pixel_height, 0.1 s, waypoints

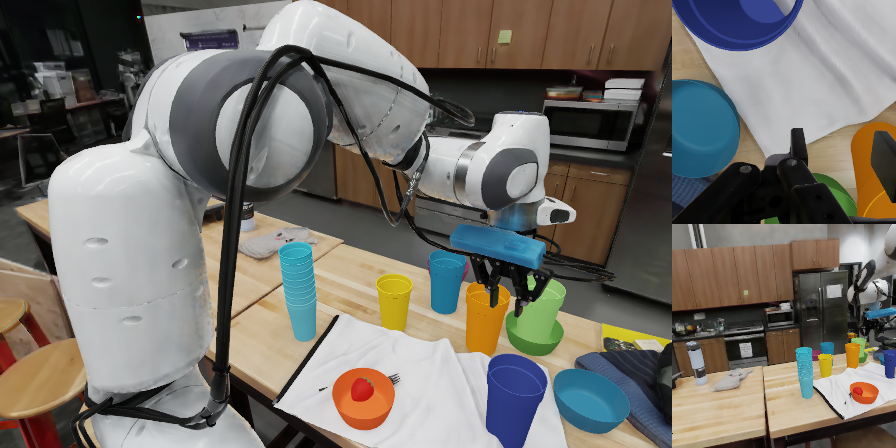R 287 456 571, 4 100 -8, -68 9 73, 42. Camera 660, -2 43 90, 100 5 0

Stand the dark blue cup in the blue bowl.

R501320212500506497501
